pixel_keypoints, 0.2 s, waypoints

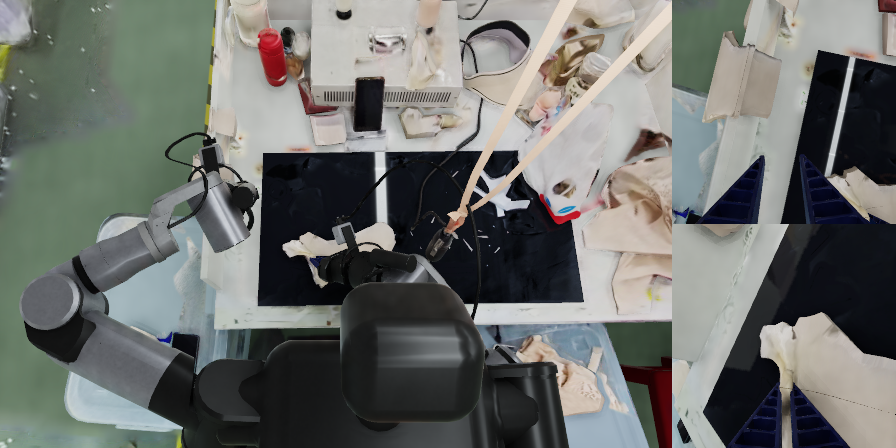R -54 84 1213, -71 -18 68, 70 -26 66, 9. L -225 -61 1075, -12 -19 98, 97 -24 7, 31. Camera 1224, 0 -29 -96

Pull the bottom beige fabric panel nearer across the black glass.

R510563502472549506478545501 L391470500409454500384463500
